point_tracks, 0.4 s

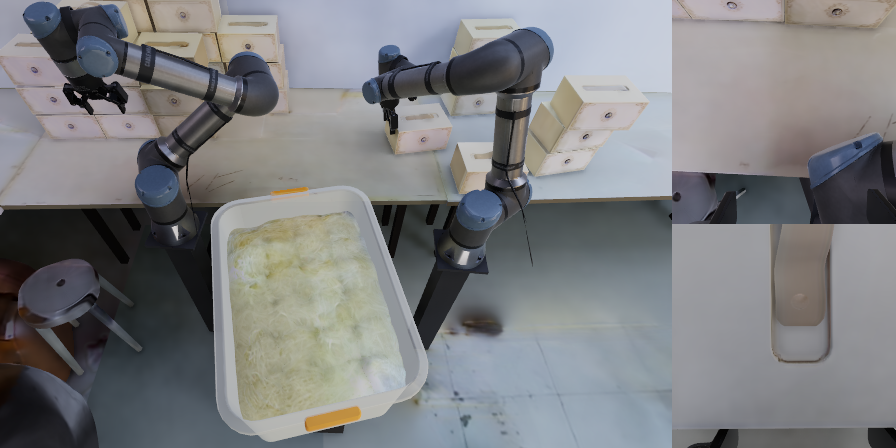R 213 -385 1564, 11 61 79, 18 76 -62, 87. L -666 -327 1153, -4 43 90, 100 -6 8, 88. Camera 1057, 2 -63 -78
0: (389.4, 101.4, 1.469)
1: (385.9, 119.1, 1.597)
2: (393.2, 135.6, 1.531)
10: (87.0, 81.3, 1.045)
11: (127.6, 111.6, 1.157)
12: (89.5, 113.0, 1.149)

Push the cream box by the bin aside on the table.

0: (398.6, 100.1, 1.476)
1: (394.8, 117.6, 1.604)
2: (401.7, 134.2, 1.538)
10: (79.5, 90.6, 1.036)
11: (120.8, 121.3, 1.147)
12: (82.0, 123.1, 1.137)
